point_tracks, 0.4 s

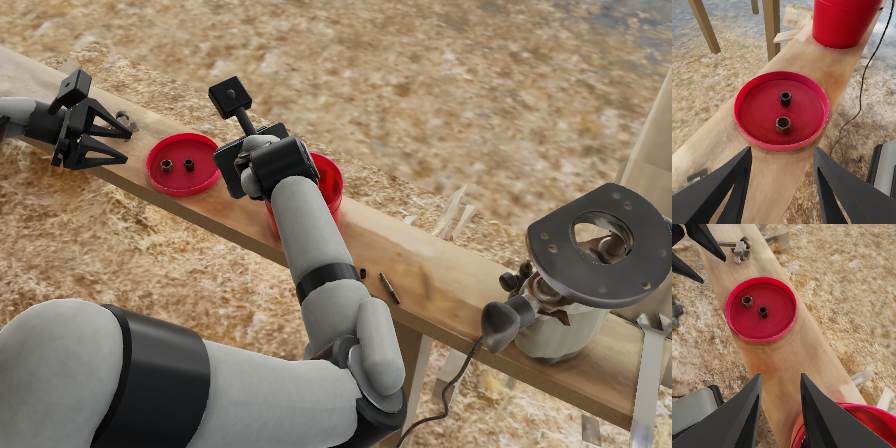R -136 -89 1045, -42 -8 91, 82 -46 34, 30. L -327 -119 1142, 88 26 40, 3 81 -58, 47. Camera 921, 0 -58 -82
0: (266.9, 160.4, 0.937)
1: (222.7, 168.3, 1.037)
2: (253.8, 152.8, 1.054)
10: (39.8, 121.0, 1.094)
11: (118.4, 162.6, 1.122)
12: (124.5, 129.4, 1.161)

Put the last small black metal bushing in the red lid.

0: (300.9, 178.1, 0.905)
1: (255.0, 183.3, 1.008)
2: (288.1, 168.2, 1.023)
10: (39.8, 120.8, 1.094)
11: (118.3, 162.7, 1.122)
12: (124.6, 128.9, 1.162)
